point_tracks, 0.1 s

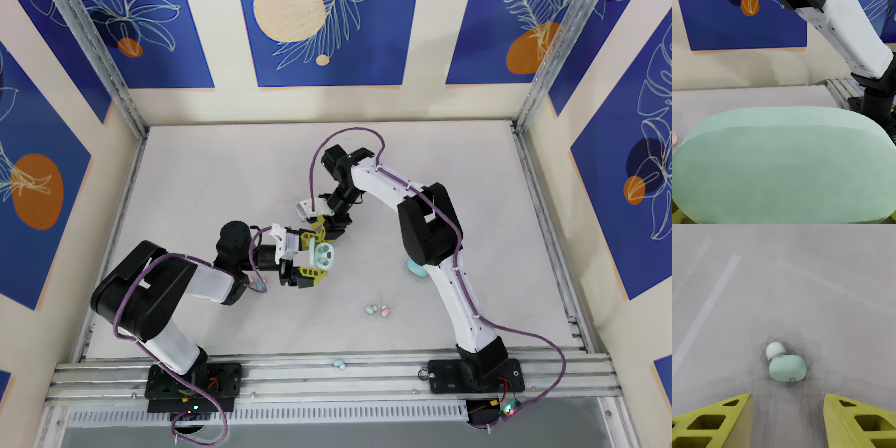R -44 20 1074, -50 67 55, -47 -75 48, 35. L -27 75 887, 100 2 2, -1 87 -50, 58. Camera 961, -1 -52 -86
0: (342.6, 199.3, 1.008)
1: (323.8, 239.9, 1.061)
2: (314.3, 223.7, 1.088)
10: (266.8, 258.0, 0.884)
11: (322.8, 276.1, 0.867)
12: (323.6, 242.8, 0.906)

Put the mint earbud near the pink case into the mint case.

0: (338.6, 202.7, 1.007)
1: (318.9, 241.8, 1.063)
2: (310.5, 226.6, 1.086)
10: (266.8, 258.1, 0.884)
11: (323.0, 267.2, 0.877)
12: (323.4, 251.1, 0.896)
